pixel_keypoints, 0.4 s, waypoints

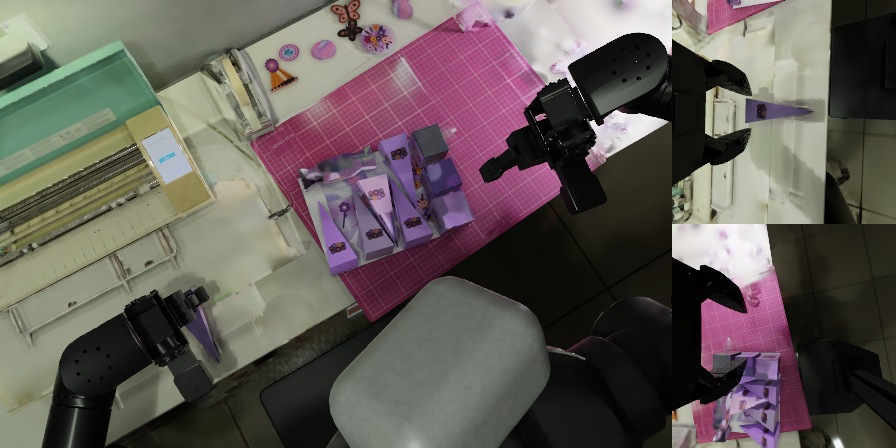R 314 -96 1022, 1 21 98, -93 35 -7, 84. L -289 153 1059, -11 3 99, -86 49 -11, 63. Camera 1140, 0 -21 -98

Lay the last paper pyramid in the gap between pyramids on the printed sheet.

R697386500702404500647436500 L338638528329643525369608525
